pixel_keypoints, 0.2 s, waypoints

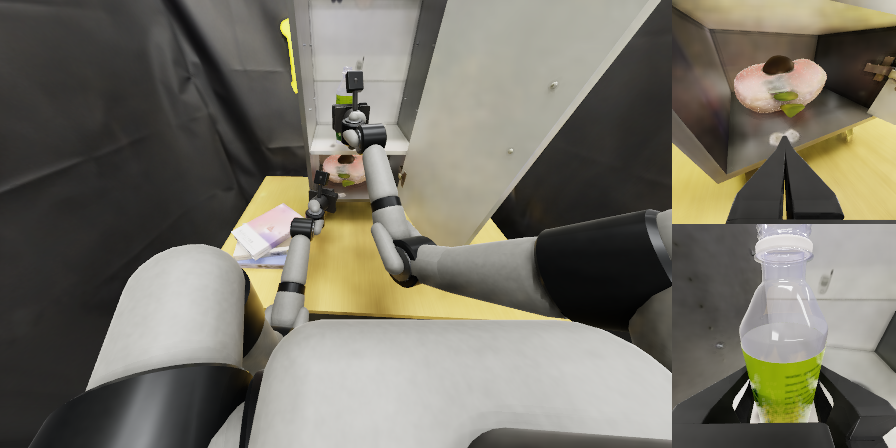R 26 -362 603, -23 -68 69, 97 -16 17, 58. L -13 -124 714, 41 -53 74, 91 29 -29, 0. Base. Camera 597, -1 -71 -70

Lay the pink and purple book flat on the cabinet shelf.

R519349498497332500518331497 L482473500 B500500500
